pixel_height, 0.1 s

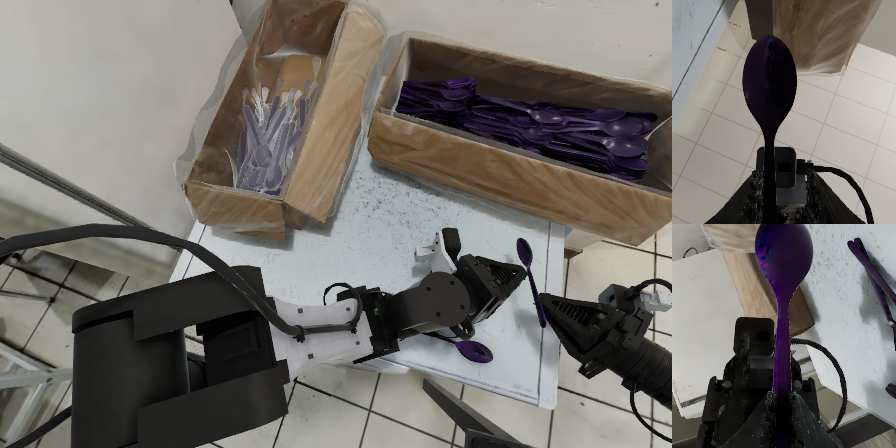R 241 479 47, -71 24 66, -4 92 -38, 8. L 207 481 85, 92 26 31, 14 -92 36, 23. Camera 613, -10 93 34, 99 11 0

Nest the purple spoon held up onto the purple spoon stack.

R546303133500500500492 L522279123500502503499
